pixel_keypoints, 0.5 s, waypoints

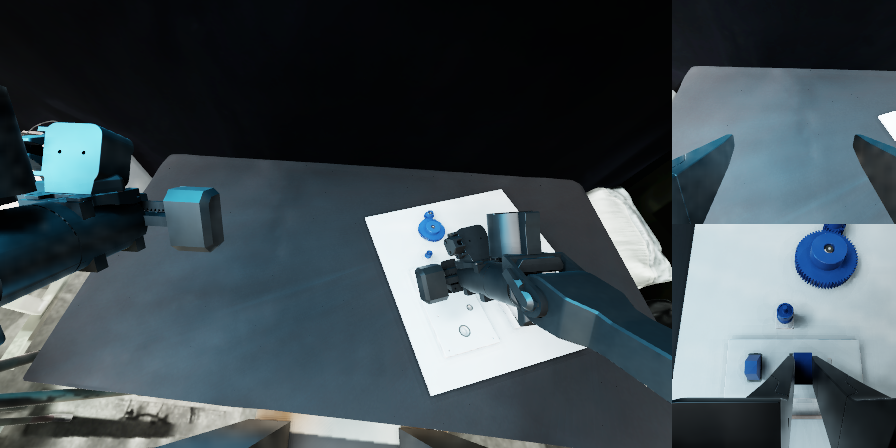R 226 91 527, -13 3 99, 97 -21 13, 9. L -206 -29 328, 6 -30 95, 100 5 -4, 85. Camera 541, 0 -55 -84

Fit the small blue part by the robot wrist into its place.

R650586517605571514613567512 L244513500379470500299464500
